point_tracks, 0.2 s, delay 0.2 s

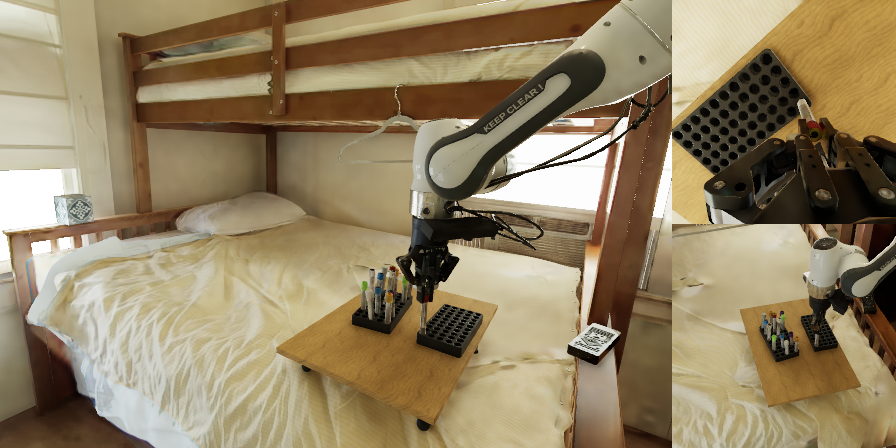R 183 147 744, -3 98 22, -96 4 -28, 16. Camera 617, 3 -98 -22
0: (429.7, 239.1, 0.718)
1: (432.5, 294.7, 0.749)
2: (417.1, 296.4, 0.739)

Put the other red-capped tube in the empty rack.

0: (429.2, 239.0, 0.718)
1: (436.0, 294.2, 0.752)
2: (412.5, 296.6, 0.737)
